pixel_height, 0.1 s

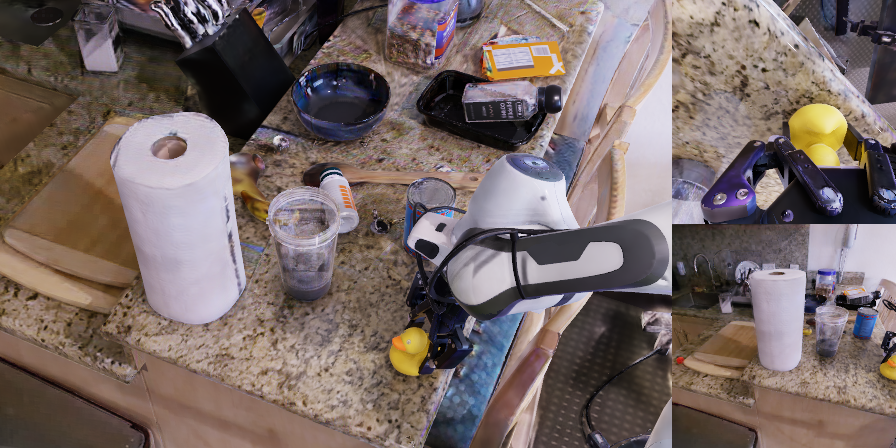R 115 965 663, -33 94 -10, 30 1 -95, 58. Camera 983, 0 73 69, 100 0 0

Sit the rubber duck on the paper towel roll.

R418326075499501500460
